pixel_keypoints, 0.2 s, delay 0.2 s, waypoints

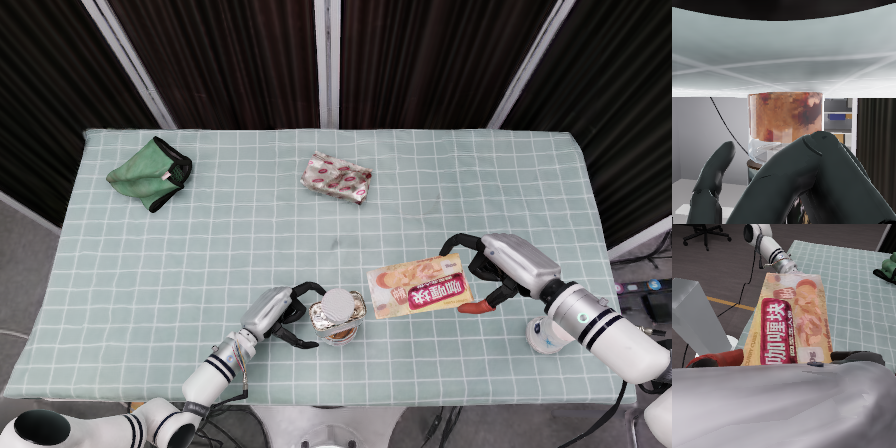R 188 88 681, -82 40 41, -26 -89 37, 78, tips -18 86 130, -26 150 144, -26 82 86, -46 82 82, -62 81 71. L -36 185 854, 95 26 19, 17 -91 38, 89, tips 10 78 136, 22 153 146, 27 81 88, 40 86 67, 56 85 55. Camera 911, 0 -39 -92

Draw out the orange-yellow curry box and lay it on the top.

R655553505587619515575571491t500498501i500499500 L393611468462589471448679468t500501499i500499500
